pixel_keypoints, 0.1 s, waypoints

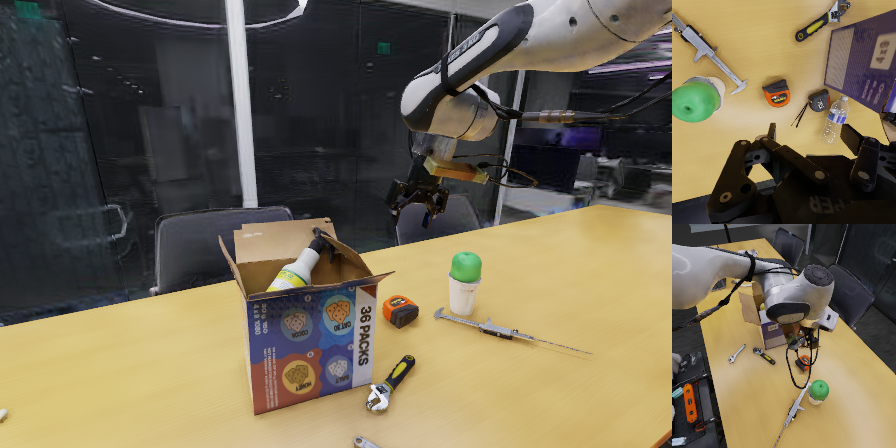R 176 7 786, -21 92 33, -93 -8 -37, 88. Camera 529, -1 -95 -31

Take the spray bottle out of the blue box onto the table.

R569414454578495444532486459
